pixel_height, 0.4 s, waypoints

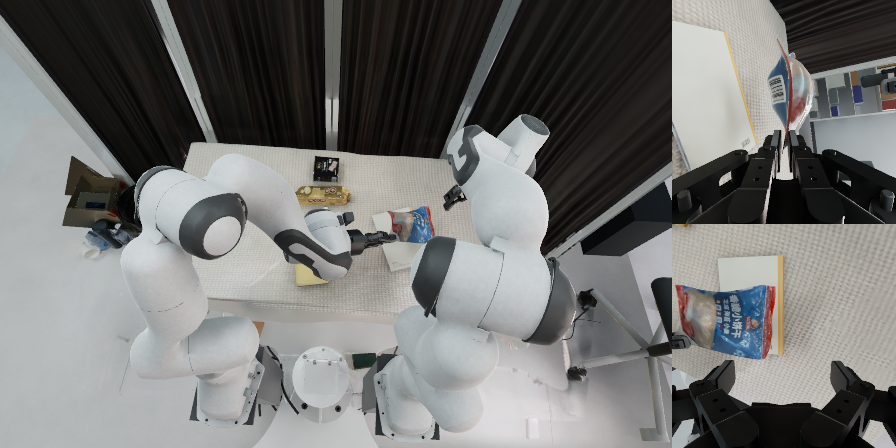R 372 960 551, -21 98 -6, 94 21 26, 85. L 181 1054 490, 90 34 26, 38 -91 -13, 7. Camera 1190, 2 89 45, 100 -2 0

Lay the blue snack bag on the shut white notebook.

R460206230500500500501 L388244099500500500499
